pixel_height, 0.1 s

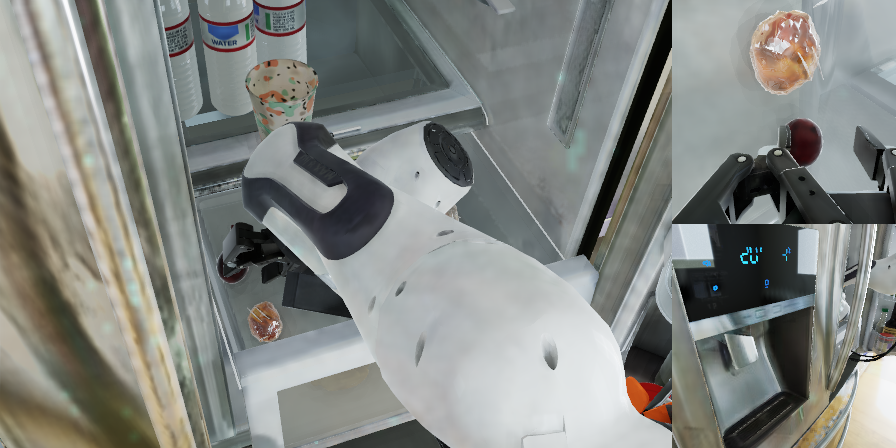R -102 734 599, -60 77 22, -80 -55 -24, 51. Camera 812, 1 74 68, 100 -1 0

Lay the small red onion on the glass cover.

R242264064492515503499
